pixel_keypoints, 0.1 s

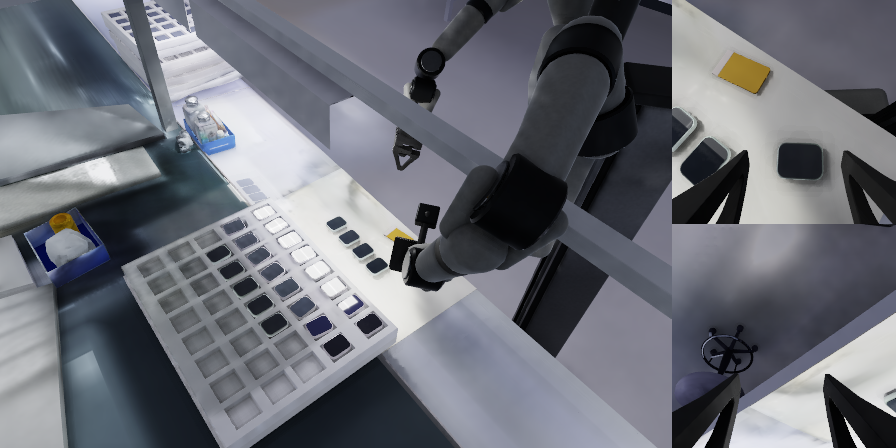R 171 -167 1239, -14 68 72, -18 70 -69, 56. L 180 69 1022, 22 0 97, 95 22 -22, 62. Camera 846, 0 -70 -71

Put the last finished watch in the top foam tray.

R586337507573383503573407507 L582561519605562516565548517
